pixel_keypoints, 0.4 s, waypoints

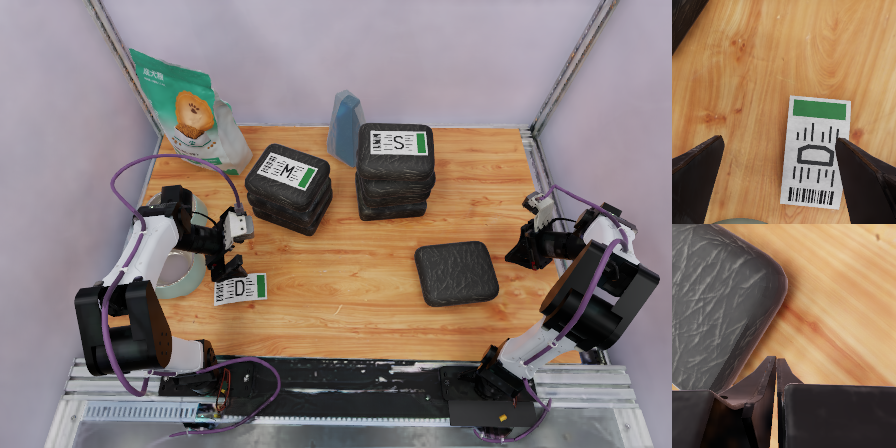R 412 73 960, -57 -4 82, 77 -37 52, 0. L -217 73 941, 72 20 67, 20 85 -48, 84. Camera 947, -1 -51 -86

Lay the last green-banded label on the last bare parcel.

R727561502673553502678548502 L355560514404607506404546511
